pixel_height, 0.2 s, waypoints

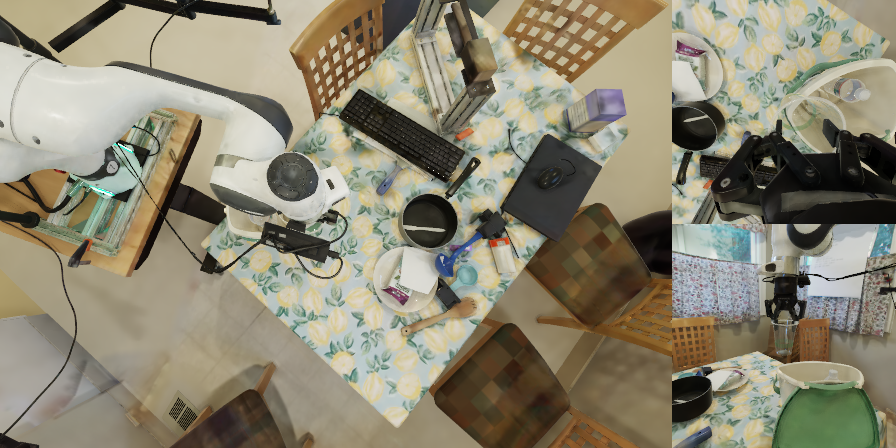R -65 751 133, -2 100 2, -96 -2 28, 56. Camera 1086, 0 99 15, 100 0 0

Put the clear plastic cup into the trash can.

R294206337499503498501
